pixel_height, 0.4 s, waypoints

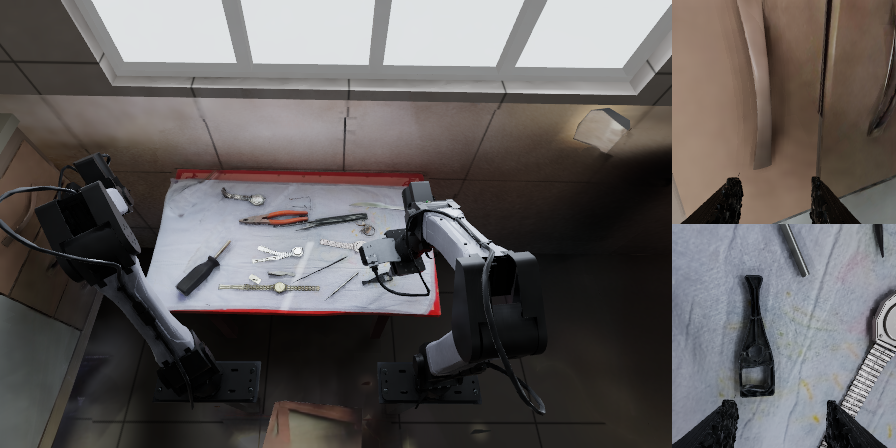R 138 802 370, -26 97 6, -24 -12 96, 44. L -646 759 480, -92 39 2, 39 92 -4, 35. Camera 856, 1 86 51, 100 -1 0

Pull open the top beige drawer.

R389266050500497500499 L055210105502497504499
